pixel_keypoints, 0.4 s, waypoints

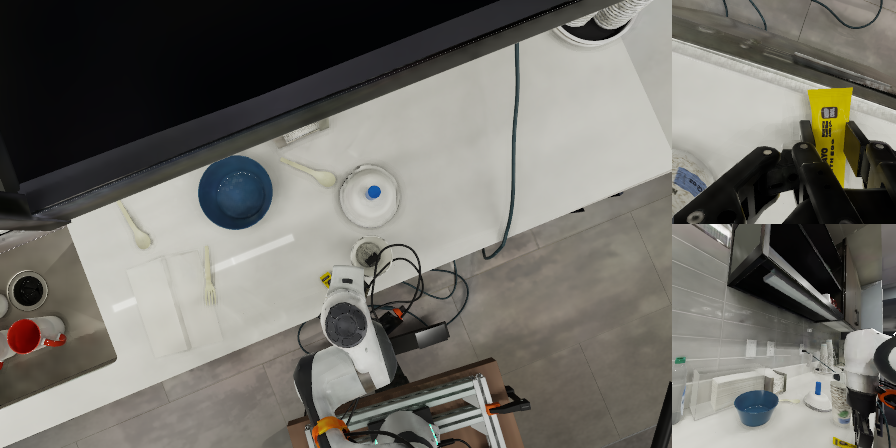R 18 179 994, 0 4 100, -76 65 -2, 27. Camera 1013, 0 -4 -100

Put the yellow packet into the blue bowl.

R481610402491590414477608414
